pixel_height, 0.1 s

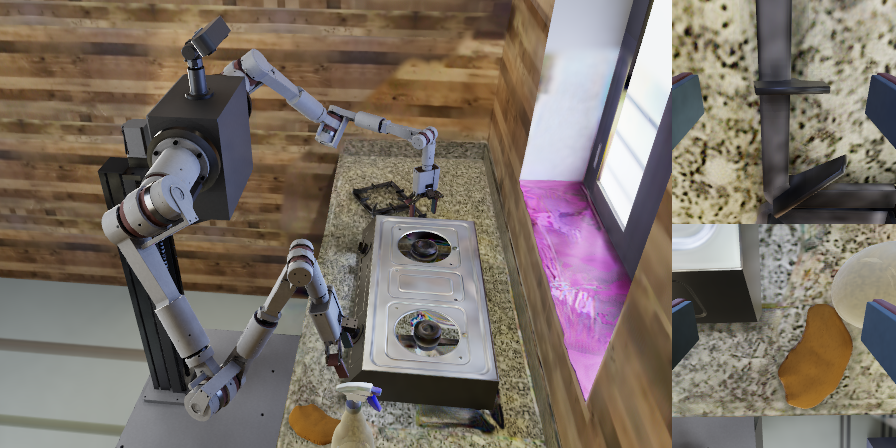R 24 990 906, 29 96 -2, -13 2 -99, 78. L 306 1152 1738, 0 100 -1, -92 0 -39, 78. Camera 1176, 0 56 83, 100 0 0

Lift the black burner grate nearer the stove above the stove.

L422216020500500500500
